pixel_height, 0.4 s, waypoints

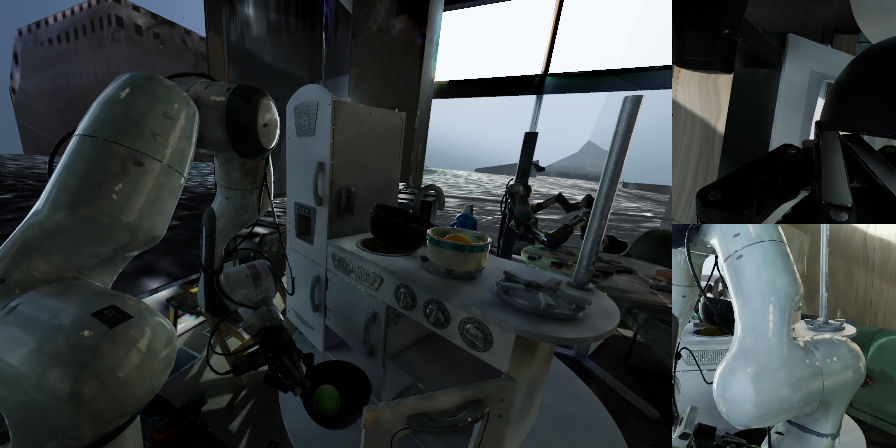R -40 485 458, 59 35 -73, 74 13 66, 3. Camera 687, 1 24 97, 100 -4 0

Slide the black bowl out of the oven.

R301416100500500498497
